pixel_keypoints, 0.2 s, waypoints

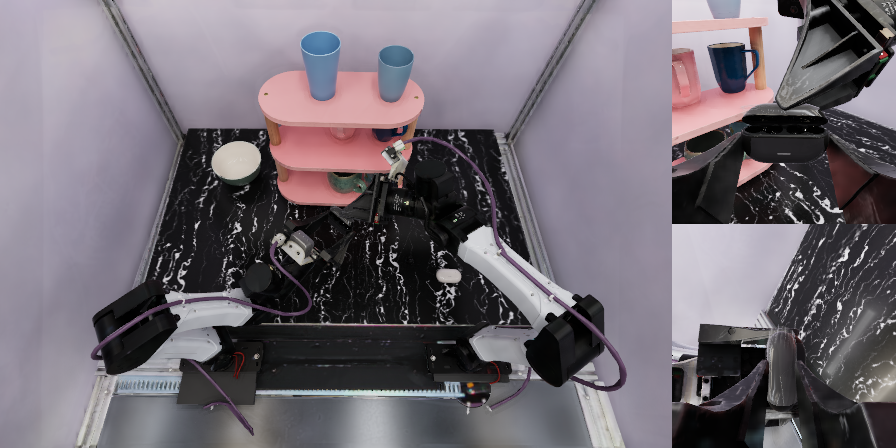R 27 -28 789, -90 -17 40, 41 0 91, 23. L 3 1 800, 64 -77 1, 73 60 -32, 68. Camera 973, -1 -50 -87

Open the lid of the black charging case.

R569497549514474511514485503 L466564498509510500494490484
